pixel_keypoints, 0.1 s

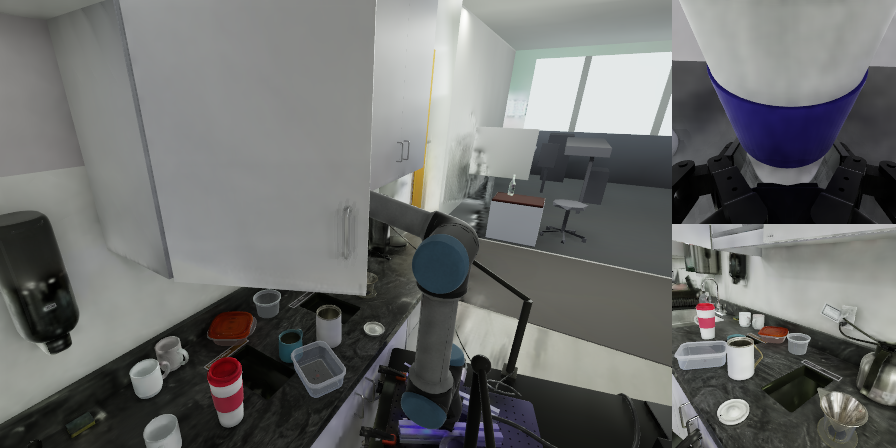R -297 -75 1074, -73 34 59, 51 -30 80, 69. Camera 866, 0 -94 -35

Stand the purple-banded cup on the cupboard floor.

R431448504403473519414468489
